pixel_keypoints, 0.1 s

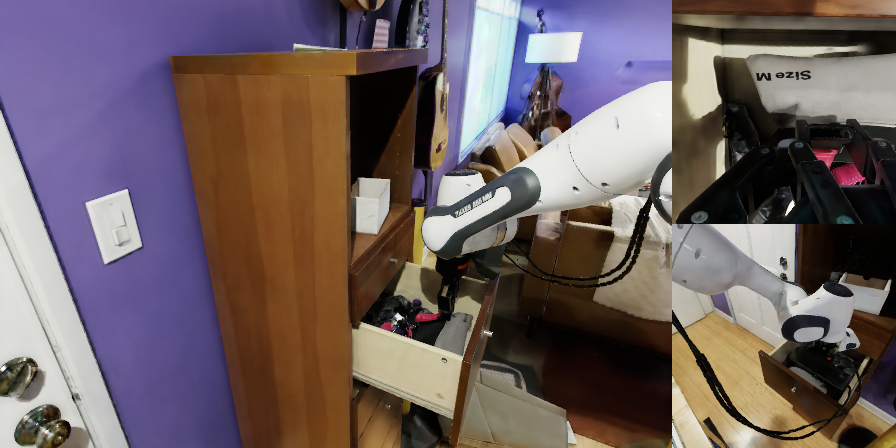R 269 208 921, 5 91 41, -48 38 -79, 33. Camera 388, -2 -91 -42

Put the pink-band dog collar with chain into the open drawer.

R615567506612628494609634522
